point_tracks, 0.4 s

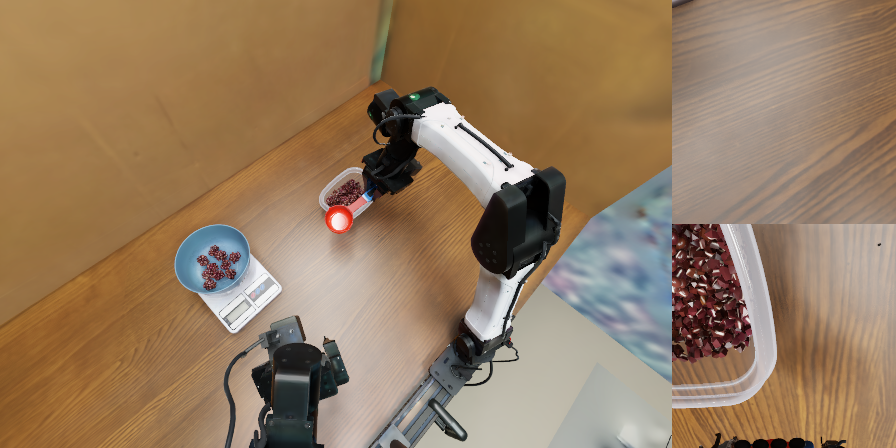R 86 -72 723, -26 50 82, 61 75 -26, 19. L -58 228 547, -4 -13 99, 94 -34 -1, 88. Camera 766, 1 -47 -88
0: (394.6, 157.8, 0.624)
1: (367.6, 186.8, 0.728)
2: (378.5, 198.9, 0.718)
10: (297.2, 401.8, 0.428)
11: (331.9, 343.7, 0.546)
12: (274.0, 364.4, 0.547)

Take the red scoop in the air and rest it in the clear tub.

0: (406.7, 140.7, 0.653)
1: (378.9, 168.8, 0.759)
2: (386.0, 179.8, 0.749)
10: (297.1, 401.6, 0.428)
11: (332.1, 343.5, 0.546)
12: (273.7, 364.5, 0.547)
